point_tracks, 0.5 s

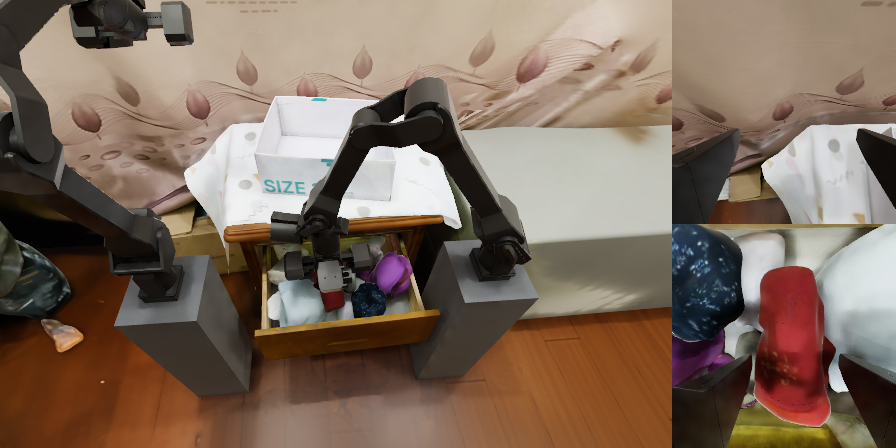R -15 124 793, 4 63 77, -99 12 -4, 64. L -343 -345 641, -6 -18 98, 100 -6 5, 86. Camera 810, 1 -64 -77
0: (326.4, 247.6, 0.700)
1: (347.6, 275.0, 0.794)
2: (311.8, 279.7, 0.791)
10: (117.0, 13.3, 0.523)
11: (182.2, 39.9, 0.643)
12: (124.6, 41.9, 0.638)

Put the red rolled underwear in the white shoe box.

0: (327.3, 254.6, 0.720)
1: (339.4, 281.7, 0.814)
2: (320.9, 284.0, 0.812)
10: (117.0, 13.3, 0.523)
11: (182.3, 39.9, 0.643)
12: (124.8, 41.9, 0.638)
